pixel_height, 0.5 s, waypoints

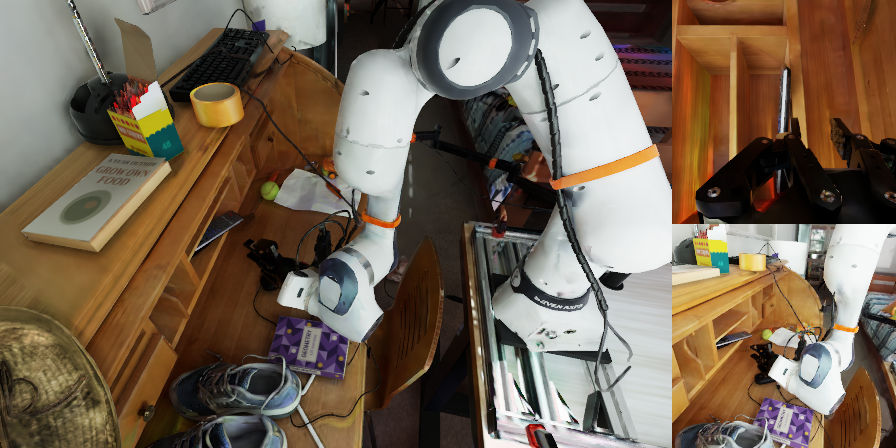R -201 606 499, -79 6 61, 4 100 -6, 36. Camera 925, 0 72 69, 100 0 0

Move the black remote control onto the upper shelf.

R241224336505501506499
